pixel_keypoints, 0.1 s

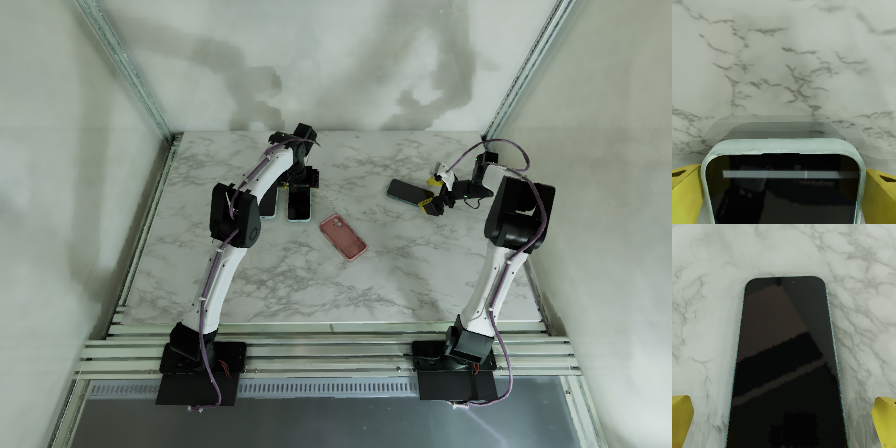R 286 -98 1000, -75 2 67, 40 -78 48, 92. L -120 -125 1034, -1 30 96, 100 2 1, 75. Camera 851, 1 -50 -87

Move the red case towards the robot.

R628450505584476502594434507 L460419505481444504447443505
